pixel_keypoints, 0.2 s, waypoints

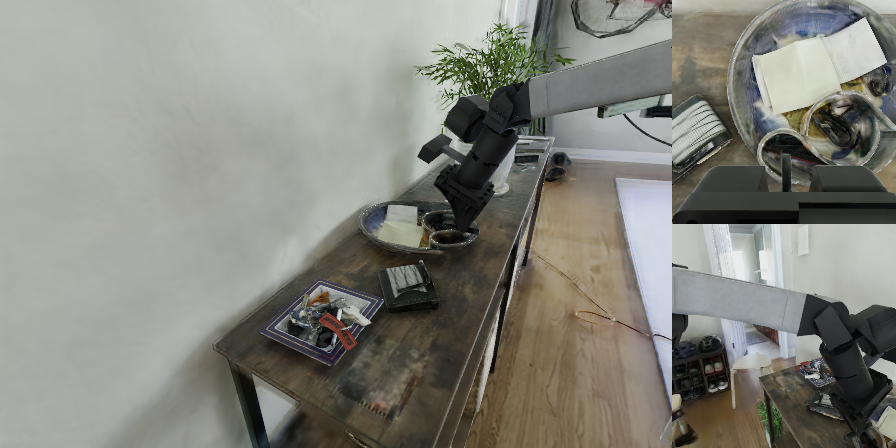R 259 5 664, -27 69 67, 59 -43 68, 7. Camera 393, -7 -90 -43

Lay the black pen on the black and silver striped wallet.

R652437491616513484617506479
